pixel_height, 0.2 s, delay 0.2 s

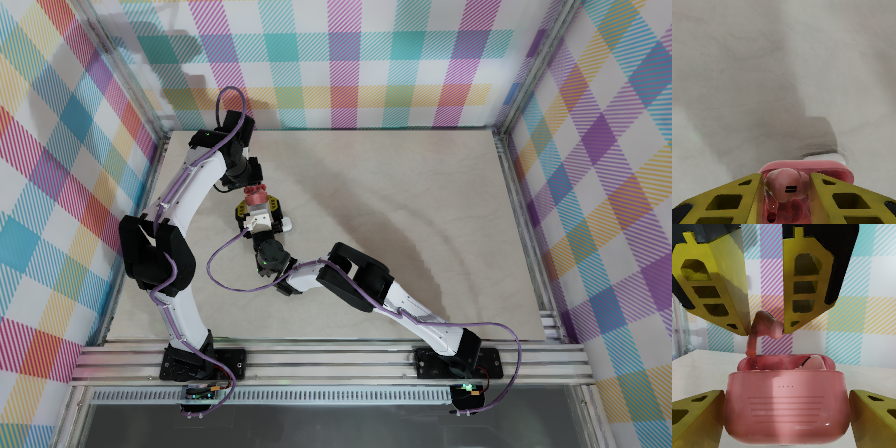R -219 812 538, -22 -20 96, 97 -2 22, 60. L -241 773 576, -3 93 35, 98 -5 20, 22. Camera 942, -1 87 50, 100 1 0

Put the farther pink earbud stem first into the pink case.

R257202129500500500459 L249186159506502499497
